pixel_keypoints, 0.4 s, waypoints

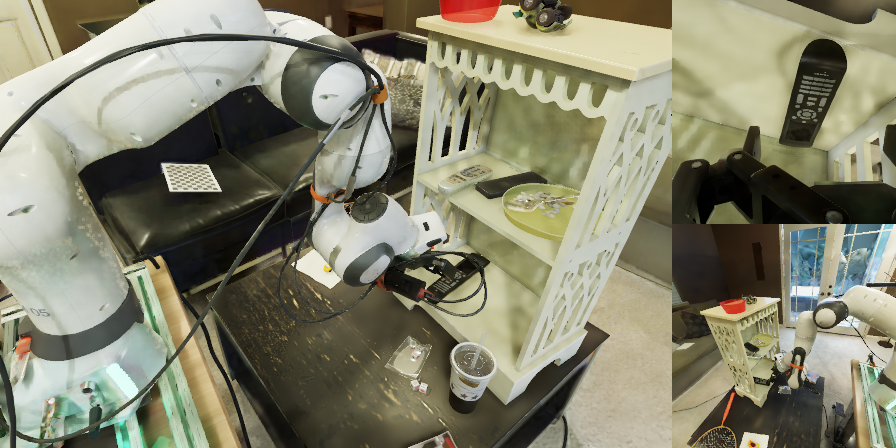R 233 113 998, 52 42 75, -72 -26 64, 84. Camera 894, -3 -81 -58

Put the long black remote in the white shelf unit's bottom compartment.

R577541499614579500579560496
